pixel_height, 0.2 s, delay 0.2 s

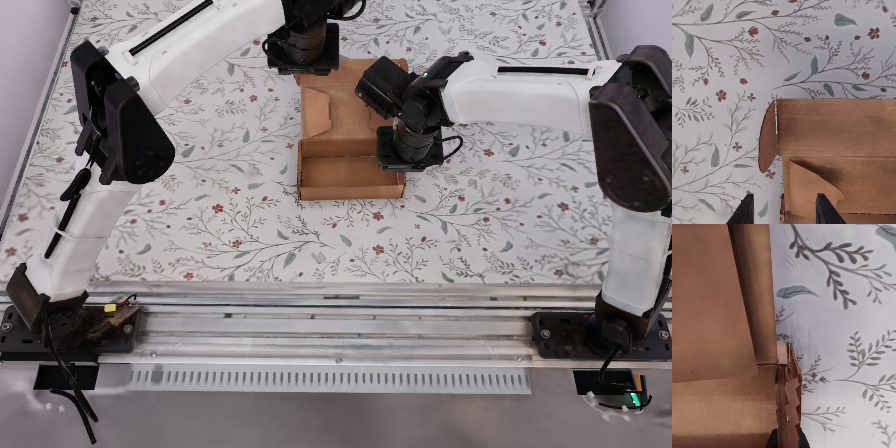R 126 707 468, 0 97 23, 100 0 3, 8. L -43 582 572, -6 90 43, 100 5 3, 34. Camera 750, 2 90 45, 100 -2 0

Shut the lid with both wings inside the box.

R402165042500500500499 L301063168501500500501
